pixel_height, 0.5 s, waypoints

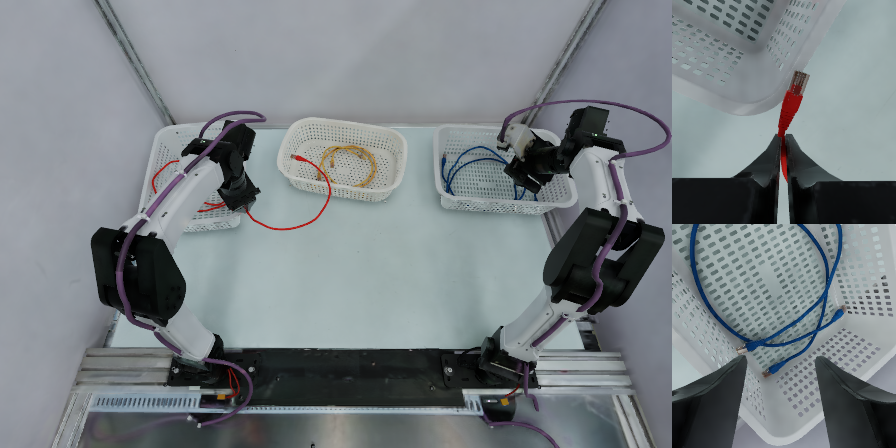R 447 692 557, -24 77 59, 50 -43 75, 57. L -237 714 476, -21 91 34, 82 -3 58, 4. Camera 854, -2 86 51, 100 2 0

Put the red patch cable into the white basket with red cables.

R517190149487471481501 L220197144499464503496
